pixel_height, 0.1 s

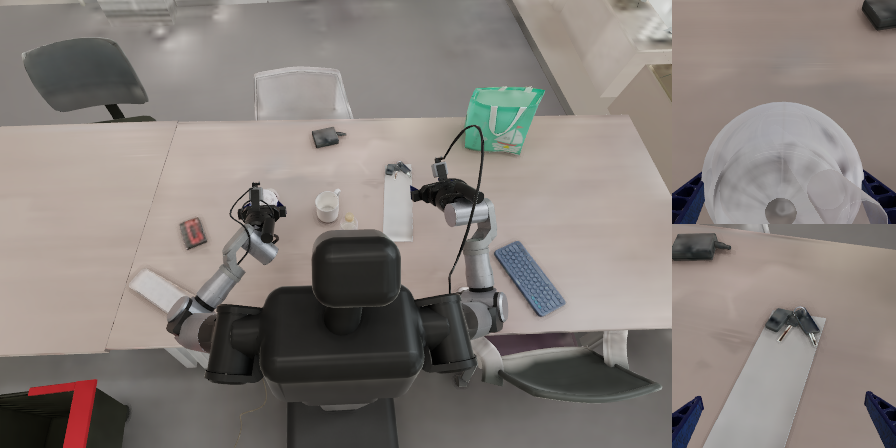R 315 1081 721, -24 57 79, 96 0 29, 103. L -244 1149 680, -7 53 85, 100 1 7, 94. Camera 1309, 1 89 46, 100 -1 0

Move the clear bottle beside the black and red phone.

L264210161499500500460
